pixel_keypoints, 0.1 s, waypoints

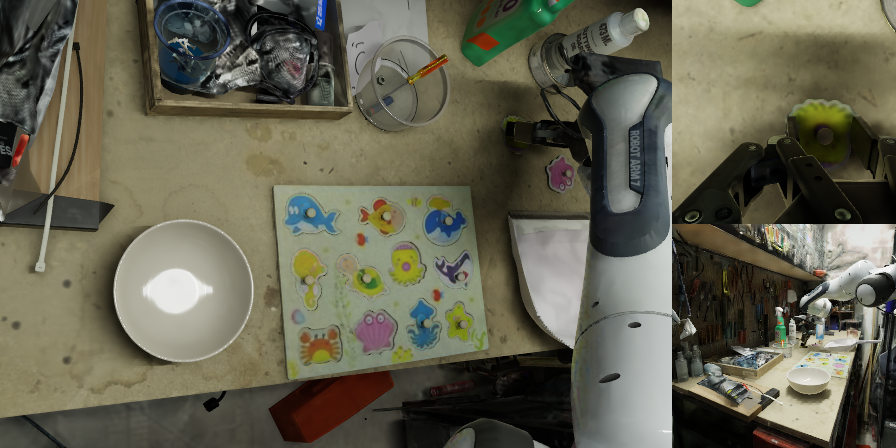R 274 -137 976, -48 -21 85, 87 -3 49, 44. Camera 715, 48 -14 -87

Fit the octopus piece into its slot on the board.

R753371499681360510693361490
